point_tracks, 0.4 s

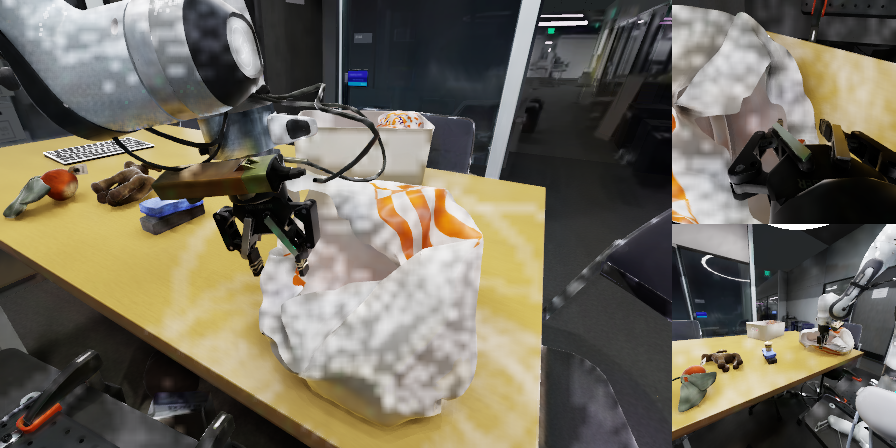R -78 65 471, 18 90 40, -95 5 30, 63. Camera 336, 1 -89 -46
0: (258.4, 190.0, 0.423)
1: (308.3, 269.2, 0.459)
2: (255.5, 269.9, 0.484)

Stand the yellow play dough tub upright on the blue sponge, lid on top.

0: (256.2, 192.9, 0.422)
1: (287.1, 271.8, 0.468)
2: (271.1, 271.8, 0.475)
